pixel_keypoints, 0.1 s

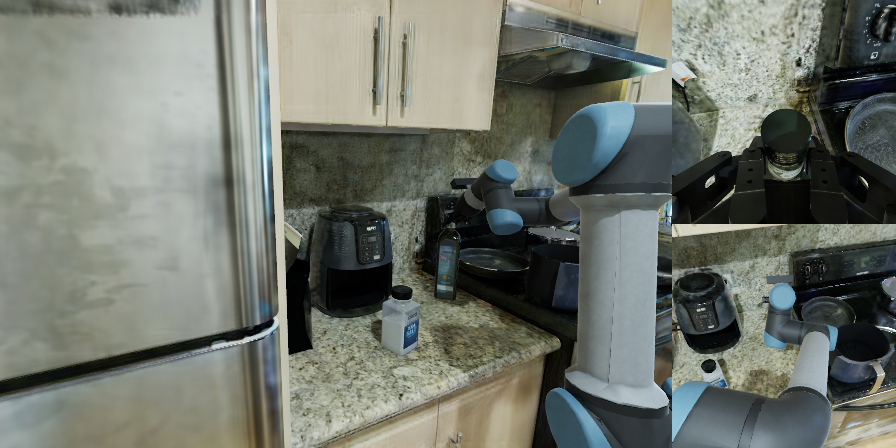R 391 -1 1111, -20 48 85, 97 -5 25, 28. Camera 516, 0 -98 -22

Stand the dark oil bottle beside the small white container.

R635471436610500444615500439
